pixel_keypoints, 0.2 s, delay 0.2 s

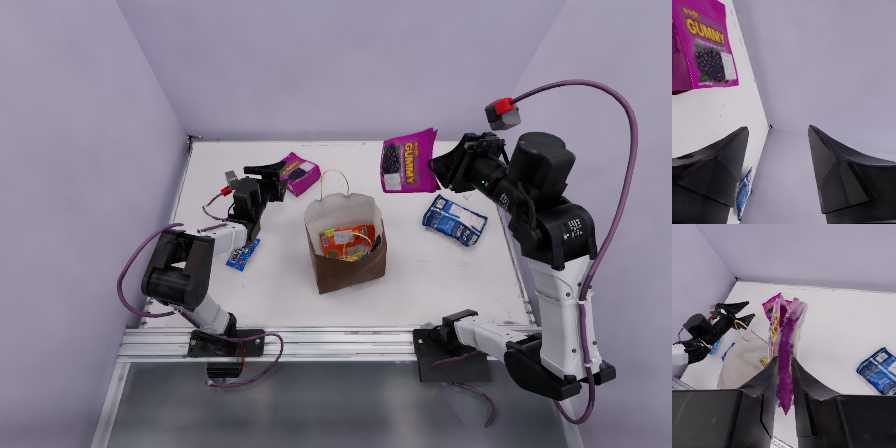R 195 -120 636, -45 -62 65, 88 -17 45, 14. L -161 -151 988, 16 -72 67, 4 -68 -73, 64. Camera 969, 1 -49 -87

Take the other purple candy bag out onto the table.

R642442579593392557599393552 L435465500445406496448443503
